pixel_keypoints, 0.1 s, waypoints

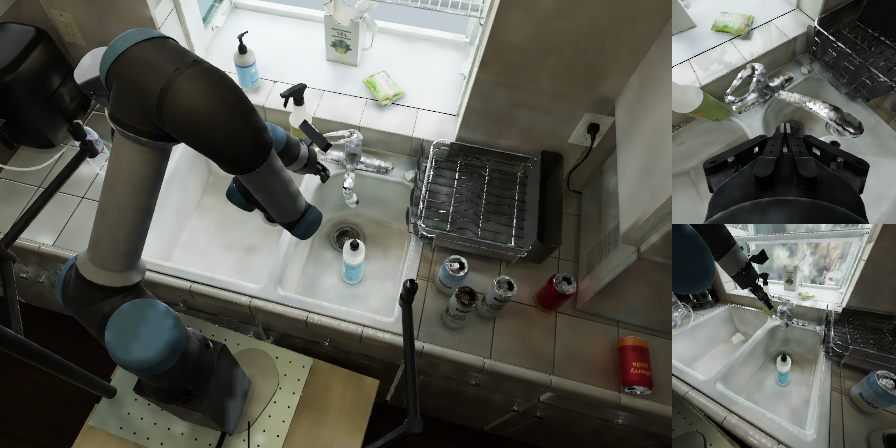R -31 -140 1291, 42 14 90, 62 67 -40, 1. Camera 1210, 0 -50 -86

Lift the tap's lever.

R450378531474392526476397528
